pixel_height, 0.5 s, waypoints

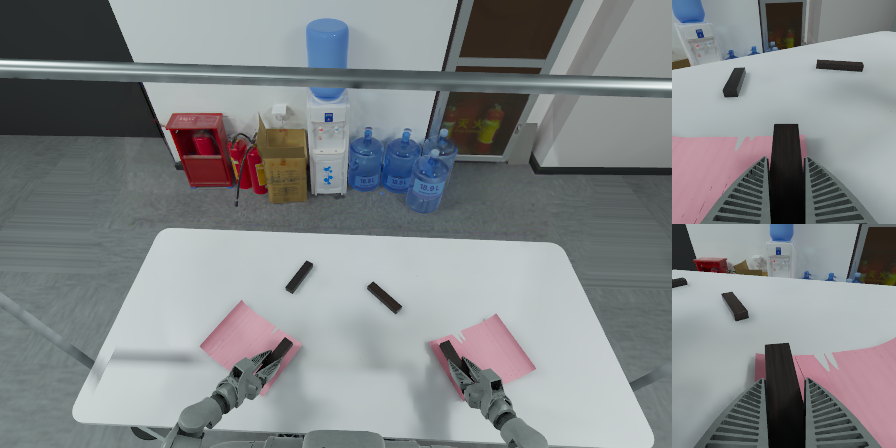R 418 1177 427, -20 53 82, 97 0 24, 40. L -193 1175 441, 46 53 71, 84 1 -55, 36. Camera 1239, 1 75 66, 100 -1 0

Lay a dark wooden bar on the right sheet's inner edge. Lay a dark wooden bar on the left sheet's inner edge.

R452368028500505500483 L276363032500500500487
